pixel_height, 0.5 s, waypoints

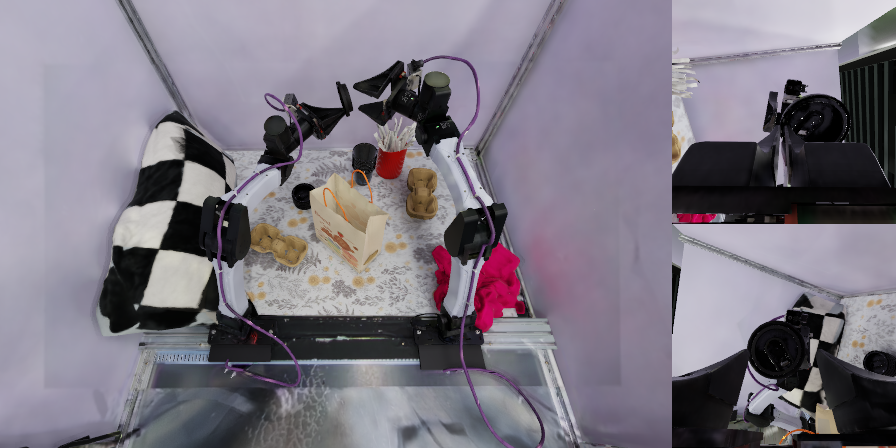R 58 510 695, -79 -3 62, 19 94 29, 84. L -3 557 693, 75 -25 61, -19 -97 -16, 7. Camera 957, -2 86 51, 100 2 0

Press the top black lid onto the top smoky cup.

R365088473511502503501 L340109411503502497493
